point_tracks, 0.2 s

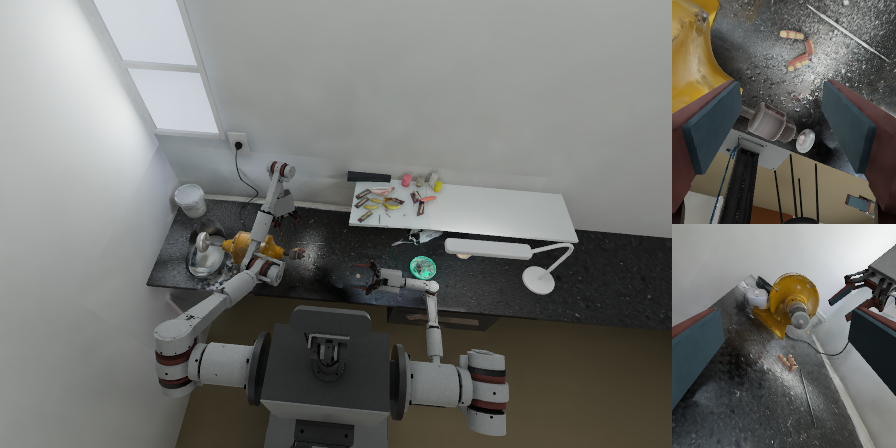R 64 202 1393, -99 -14 6, 12 -98 -18, 76. L -192 25 1446, 9 70 70, 90 -37 25, 53. Camera 1389, 2 -57 -82
0: (382.5, 279.6, 1.386)
1: (350.6, 286.6, 1.402)
2: (353.8, 263.6, 1.384)
10: (283.5, 208.7, 1.362)
11: (297.5, 226.9, 1.455)
12: (280.9, 233.5, 1.437)

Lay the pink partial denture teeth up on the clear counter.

0: (397.2, 286.1, 1.367)
1: (364.8, 293.3, 1.384)
2: (368.1, 269.9, 1.366)
10: (290.2, 213.3, 1.411)
11: (303.3, 230.8, 1.504)
12: (288.1, 237.9, 1.483)
